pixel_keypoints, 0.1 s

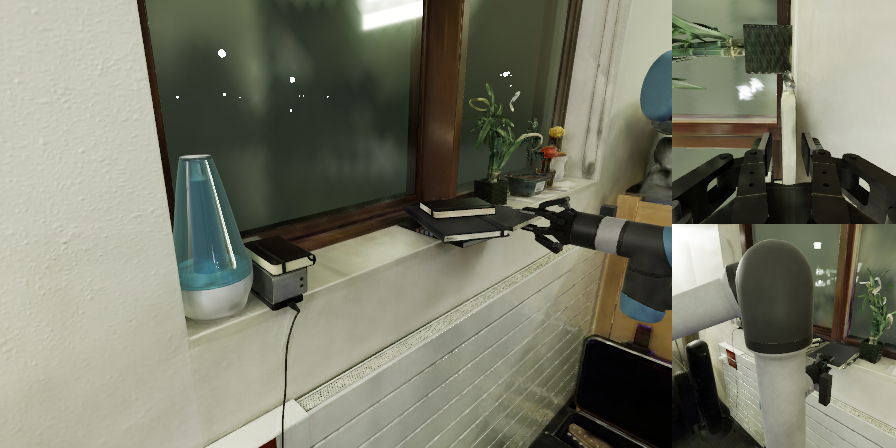R 462 -13 942, -64 -21 74, 4 95 30, 28. Camera 288, -2 -95 -30

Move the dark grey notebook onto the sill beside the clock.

R744511502690488506689500497
